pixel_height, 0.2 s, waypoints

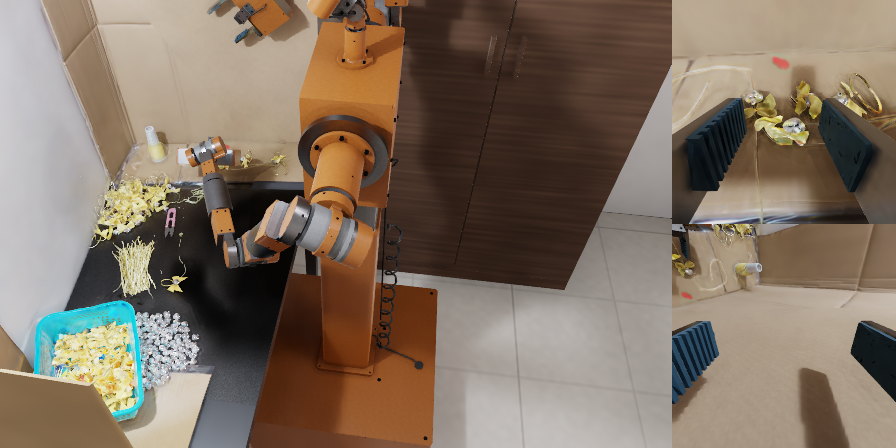R -282 770 1411, -77 63 13, -62 -78 7, 88. L -345 1146 1326, 3 64 76, 100 0 -4, 48. Camera 1196, 0 74 68, 100 0 0

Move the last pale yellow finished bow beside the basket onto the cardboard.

R226024426 L210153088484502502501
